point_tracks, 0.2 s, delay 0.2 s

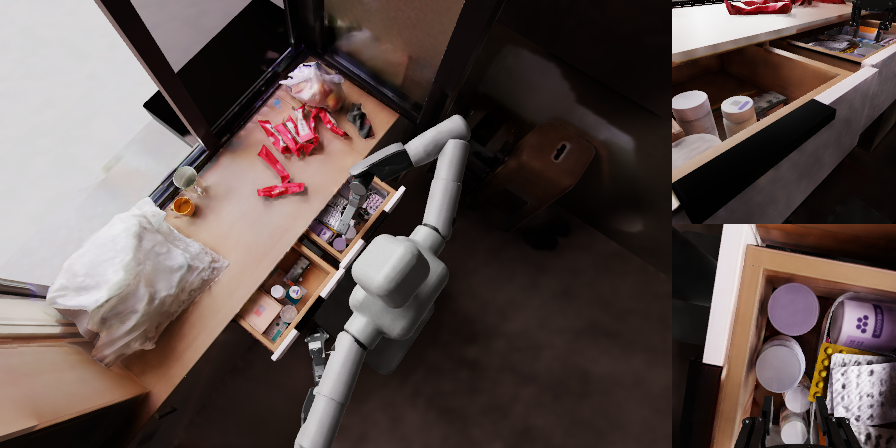R 56 -9 1432, -11 49 86, -88 -45 15, 39. L -78 384 1407, -16 -71 69, 98 -17 5, 0. Camera 1534, 0 -27 -96
0: (355.2, 204.9, 1.328)
1: (357.3, 225.2, 1.428)
2: (343.6, 218.3, 1.436)
10: (319.3, 355.6, 1.325)
11: (317.9, 324.9, 1.408)
12: (312.7, 325.9, 1.407)

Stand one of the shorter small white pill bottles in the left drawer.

0: (359.5, 203.2, 1.340)
1: (360.5, 223.2, 1.440)
2: (347.2, 216.2, 1.448)
10: (319.2, 355.6, 1.325)
11: (317.9, 324.9, 1.408)
12: (312.7, 325.9, 1.407)
